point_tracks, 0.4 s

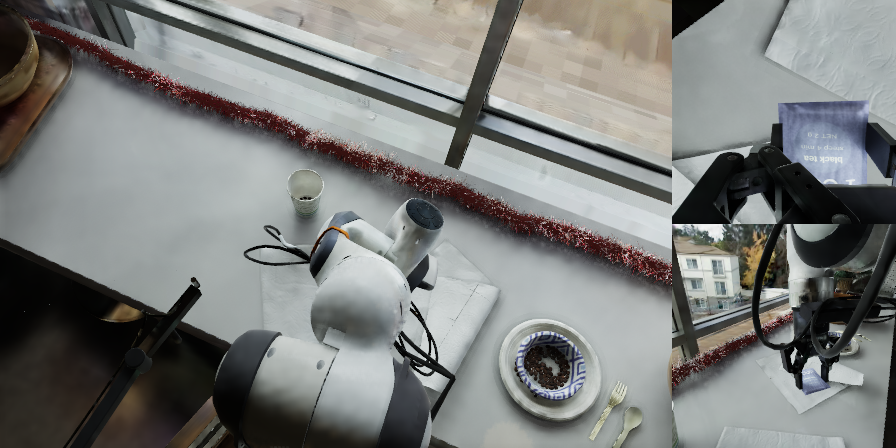R 61 168 1200, -24 55 80, -52 -77 37, 63. Camera 1270, 1 -45 -89
0: (382.4, 276.4, 1.103)
1: (375.6, 319.3, 1.184)
2: (354.5, 287.2, 1.215)

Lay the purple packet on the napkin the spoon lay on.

0: (330.1, 265.4, 1.185)
1: (317.4, 295.1, 1.277)
2: (315.4, 277.5, 1.296)
